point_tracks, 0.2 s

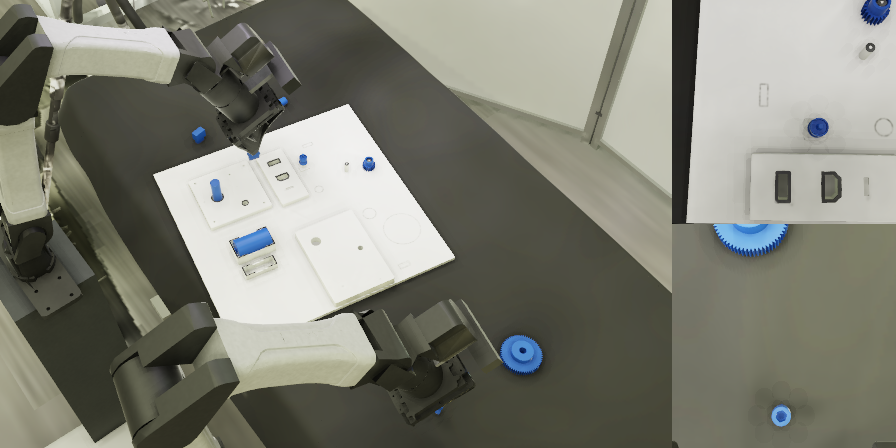R 111 250 1102, 42 36 83, 41 74 -53, 29. L -143 -128 1353, 42 34 84, 45 73 -52, 7. Camera 1098, 0 -58 -81
0: (384.4, 390.0, 1.002)
1: (408.6, 391.4, 1.115)
2: (425.2, 421.8, 1.089)
10: (211.6, 115.7, 1.252)
11: (254.0, 153.4, 1.346)
12: (247.7, 142.6, 1.360)

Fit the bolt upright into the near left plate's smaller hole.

0: (399.9, 384.3, 1.011)
1: (422.7, 386.1, 1.123)
2: (439.3, 416.0, 1.098)
10: (224.4, 113.7, 1.261)
11: (264.9, 149.8, 1.357)
12: (260.2, 141.8, 1.368)
